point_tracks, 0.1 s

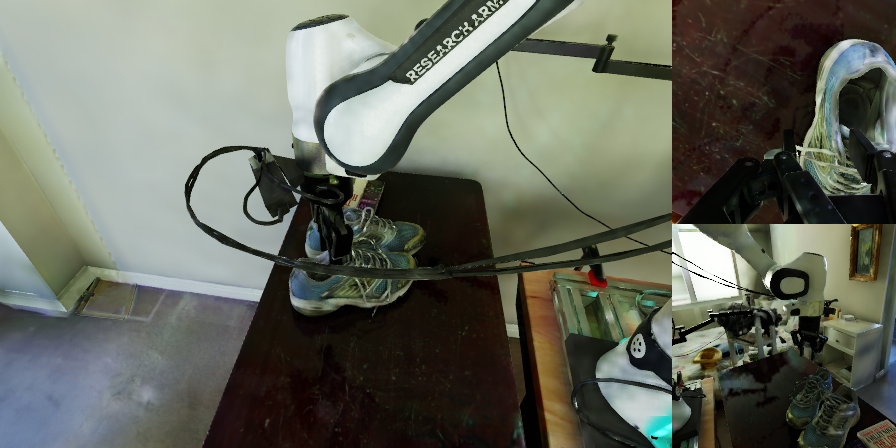R -5 47 643, 4 80 59, -33 -55 77, 44. Camera 642, 0 -74 -67
0: (329.2, 190.7, 0.571)
1: (339.7, 264.8, 0.618)
2: (327.1, 241.4, 0.667)

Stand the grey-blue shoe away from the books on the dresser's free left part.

0: (321.9, 198.3, 0.592)
1: (329.8, 270.1, 0.638)
2: (322.0, 246.1, 0.689)
